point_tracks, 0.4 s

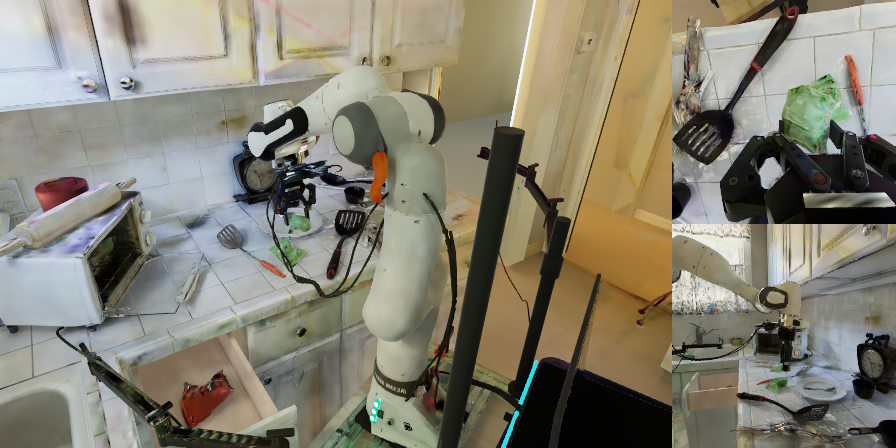R -116 -13 1321, 13 91 40, -89 29 -36, 62. Camera 721, 0 -88 -47
0: (290.1, 181.7, 1.273)
1: (309.5, 215.9, 1.336)
2: (284.2, 223.7, 1.306)

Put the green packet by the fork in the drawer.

0: (282.8, 190.9, 1.219)
1: (296.5, 227.5, 1.279)
2: (284.5, 232.7, 1.257)
